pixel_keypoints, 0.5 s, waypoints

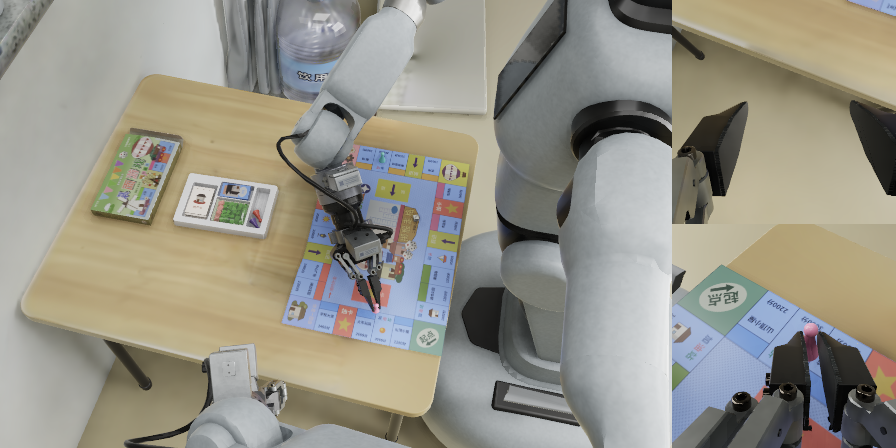R 67 137 1141, 30 95 12, -93 32 -19, 10. L -125 237 977, -6 3 100, 99 -11 7, 62. Camera 1101, -1 -52 -86

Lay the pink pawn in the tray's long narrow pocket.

R458443492478516548466524547 L409772500440737500389748500
